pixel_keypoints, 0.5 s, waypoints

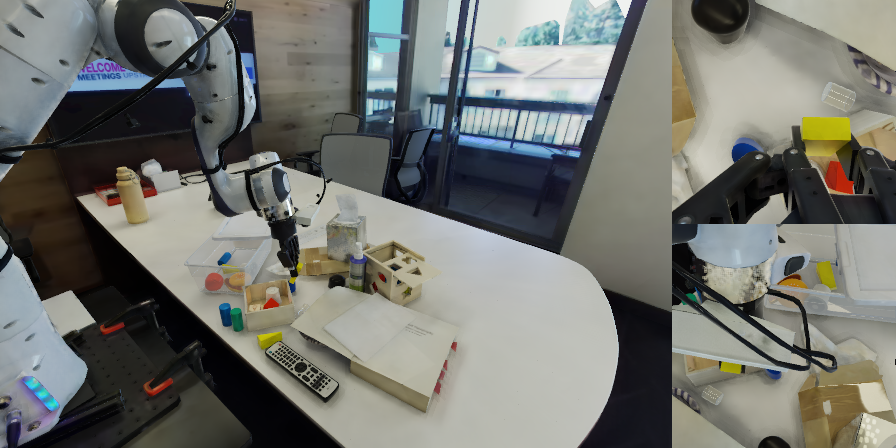R -119 136 957, 22 93 30, -12 33 -94, 29. Camera 647, -1 -90 -43

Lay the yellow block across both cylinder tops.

R442511440440567439437572466
